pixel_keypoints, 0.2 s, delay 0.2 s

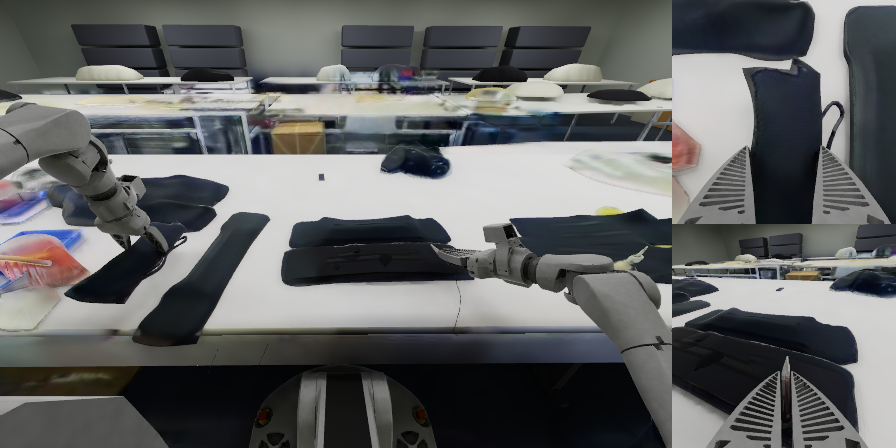R 319 86 796, -41 -4 91, 90 -20 40, 10. L -538 67 769, -17 58 80, 99 10 13, 88. Base. Camera 576, 0 -84 -54

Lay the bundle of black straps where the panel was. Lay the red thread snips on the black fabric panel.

R638560533600551528604549523 L294497502332536502294531504 B500500500
